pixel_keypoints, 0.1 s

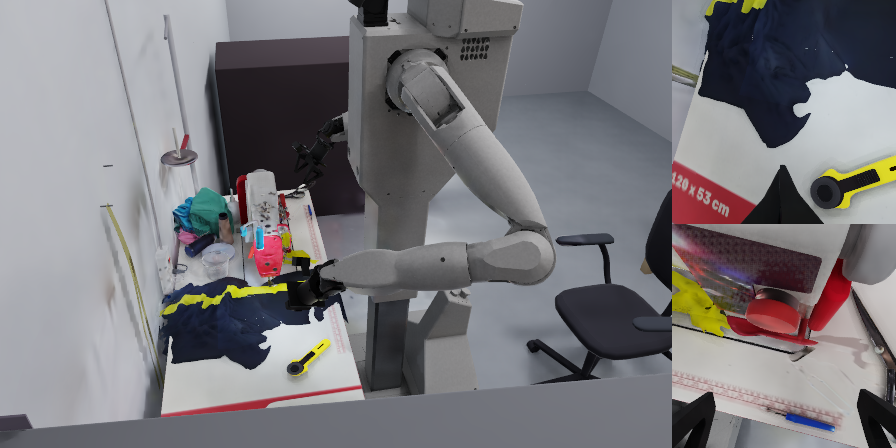R -130 -183 1995, -58 78 23, -41 -53 75, 89. L -123 215 1389, -54 42 73, 82 9 56, 0. Base. Camera 1170, 0 -83 -56

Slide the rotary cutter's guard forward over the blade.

R484390513473439514462420512 L477602503460627505454626506 B500500500
